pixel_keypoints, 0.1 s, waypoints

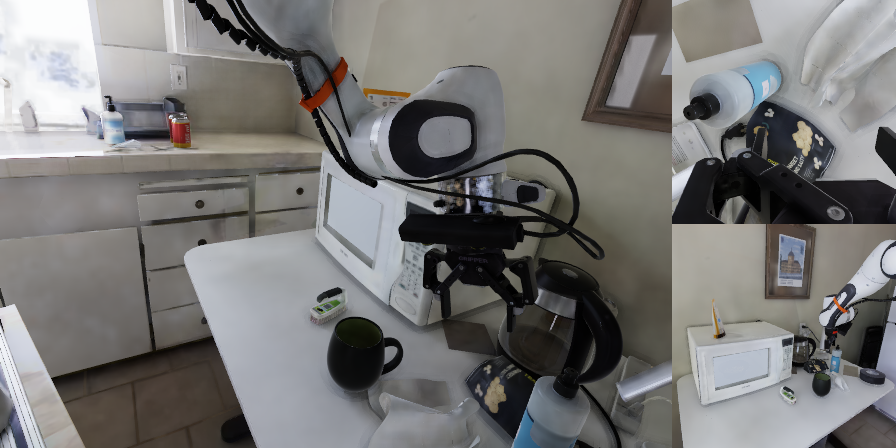R 205 144 523, 11 98 19, -77 -3 64, 88. Camera 526, 9 -92 -38

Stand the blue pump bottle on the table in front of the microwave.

R748555307779713351679661354
